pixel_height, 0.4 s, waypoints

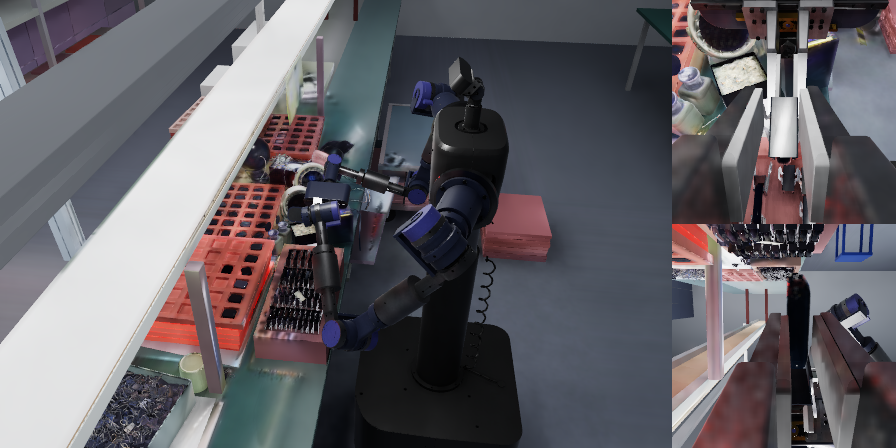R -48 1154 1705, -14 26 -96, 99 1 -14, 10. L -55 1098 1657, 9 54 84, 99 2 -12, 15. Camera 1277, 0 56 83, 100 0 0

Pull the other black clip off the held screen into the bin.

R322222119501500499490 L319212192500500500485
